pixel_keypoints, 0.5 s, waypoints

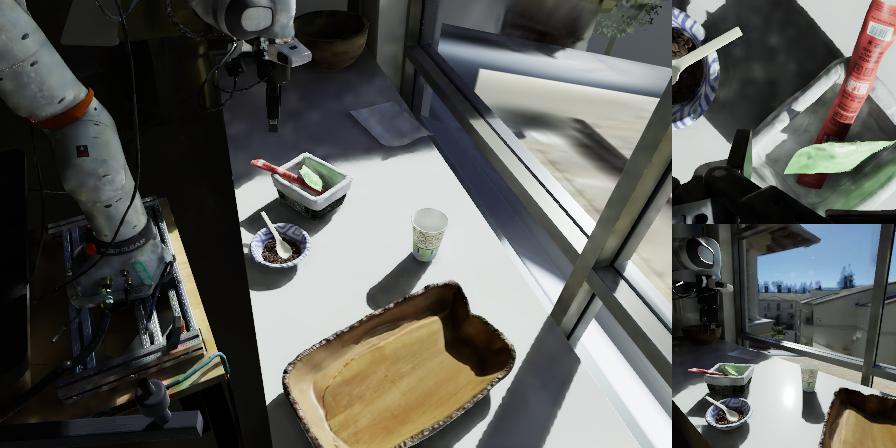R -152 -246 1167, -8 77 63, -8 -63 77, 88. Camera 895, -1 -72 -69

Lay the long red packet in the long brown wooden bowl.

R423314558413391567427357557
